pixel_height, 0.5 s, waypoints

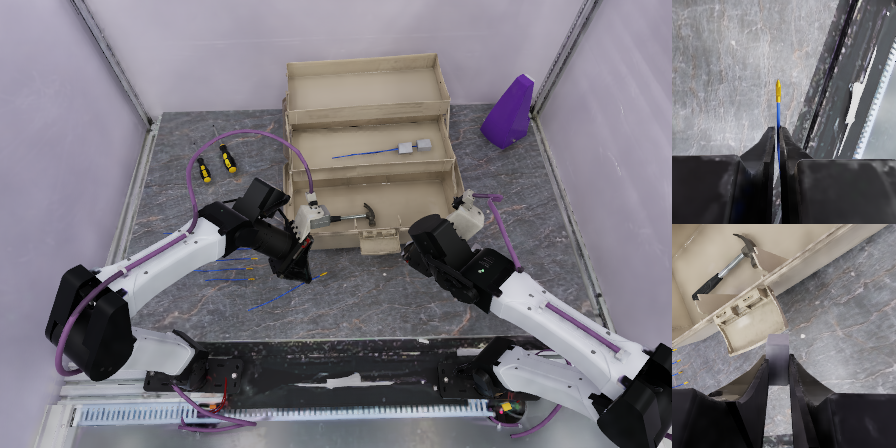R 141 783 393, -7 67 74, 81 46 -35, 16. L -76 810 349, 71 70 -7, 34 -43 -83, 1. Camera 943, -2 86 50, 100 2 0

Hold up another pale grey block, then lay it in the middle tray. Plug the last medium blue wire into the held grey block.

R407244169508544529484 L352269173466481487499
